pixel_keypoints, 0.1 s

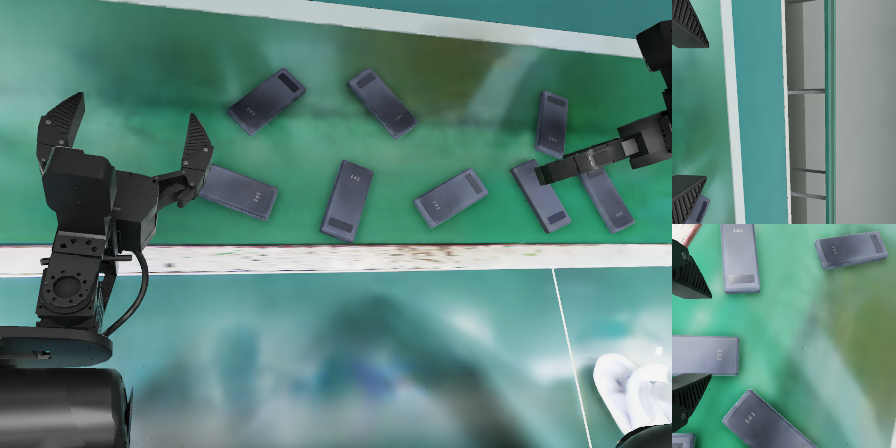R 312 -78 819, -54 19 82, 77 -29 57, 71. L -212 -134 624, -1 -83 56, 96 15 23, 108. Camera 702, 27 -32 -91

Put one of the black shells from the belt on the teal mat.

R781385506699453528740426506
